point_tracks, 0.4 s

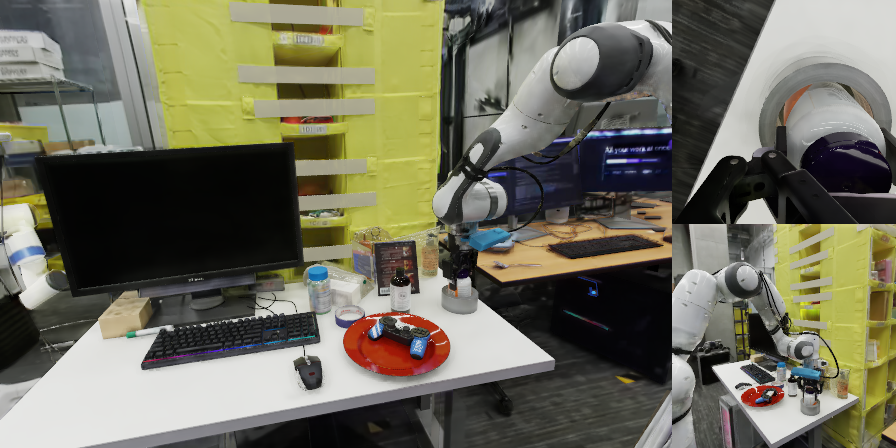R 369 180 983, 7 97 24, -81 20 -55, 64. Camera 521, -6 -96 -26
0: (460.8, 246.2, 0.954)
1: (468.3, 280.5, 1.006)
2: (451.2, 288.9, 0.960)

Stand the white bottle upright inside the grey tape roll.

0: (461.2, 246.9, 0.952)
1: (463.9, 282.7, 0.995)
2: (454.8, 287.2, 0.971)
